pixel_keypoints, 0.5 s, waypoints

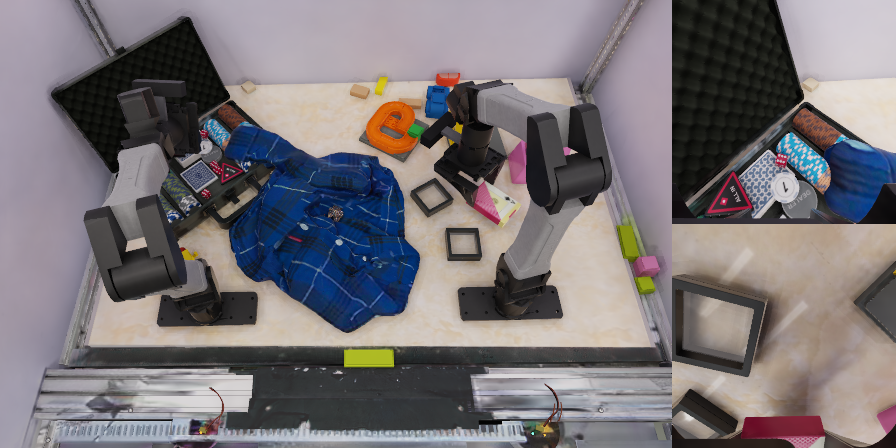R 315 -67 1048, 7 54 84, 70 -63 35, 63. L -321 -183 1042, 7 -44 89, 100 6 -5, 50. Camera 950, -3 -48 -88

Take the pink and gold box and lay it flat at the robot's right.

R654398501633465506652436500 L333409511369386511341384512
